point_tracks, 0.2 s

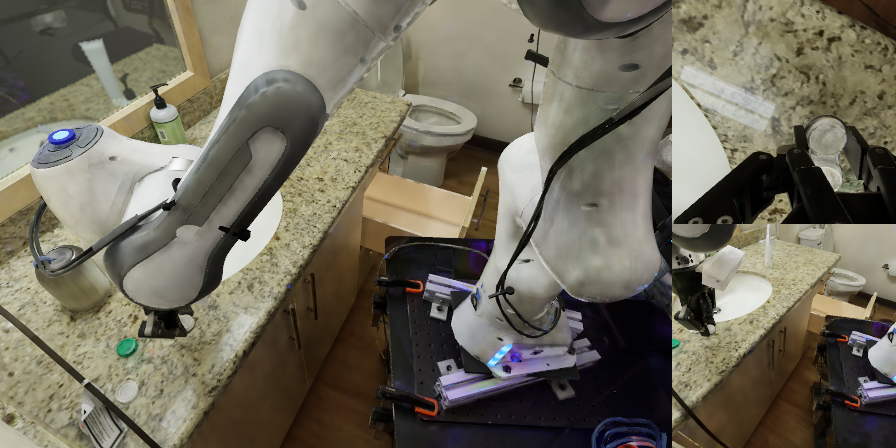R -249 158 597, 1 68 73, -1 73 -68, 33. Camera 608, 0 -68 -73
0: (155.2, 278.7, 0.510)
1: (187.1, 306.8, 0.615)
2: (177.3, 336.7, 0.579)

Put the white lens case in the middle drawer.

0: (185.9, 221.0, 0.598)
1: (208.3, 261.5, 0.692)
2: (202.8, 269.9, 0.678)
